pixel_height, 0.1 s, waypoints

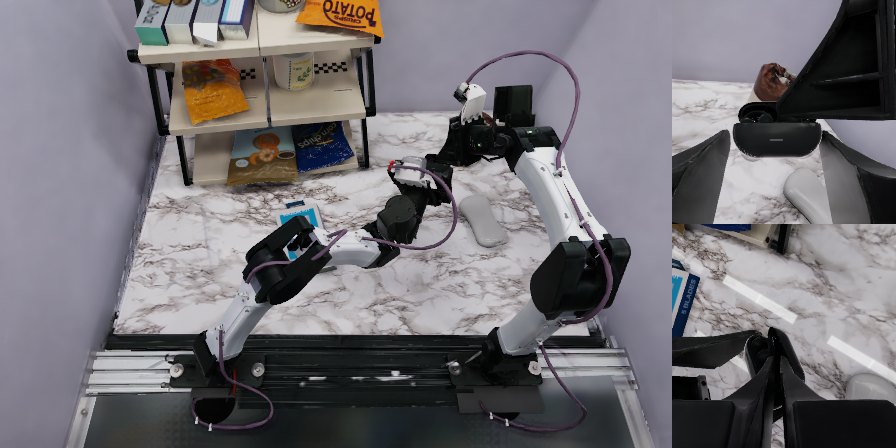R 247 722 608, -53 60 59, 81 18 55, 4. L 228 747 583, 39 -21 90, 81 -37 -45, 69. Camera 959, 1 86 50, 100 -1 0

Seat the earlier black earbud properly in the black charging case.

R444147255506498501501 L433168213500501501459
